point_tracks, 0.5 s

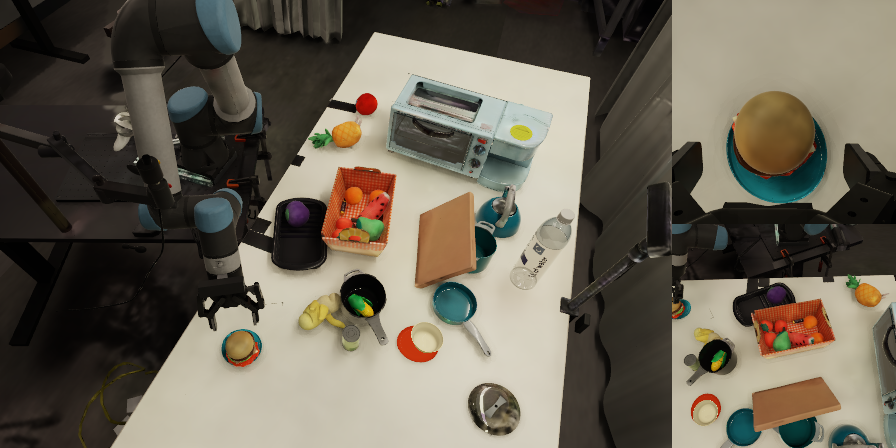R -235 233 1011, 6 91 41, -99 12 -11, 85. Camera 1056, 0 -59 -80
0: (226.5, 280.1, 0.961)
1: (257.8, 320.9, 1.016)
2: (212.3, 327.4, 1.005)

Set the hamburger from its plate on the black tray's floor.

0: (231.1, 301.5, 0.987)
1: (261.4, 340.4, 1.042)
2: (217.0, 347.0, 1.030)
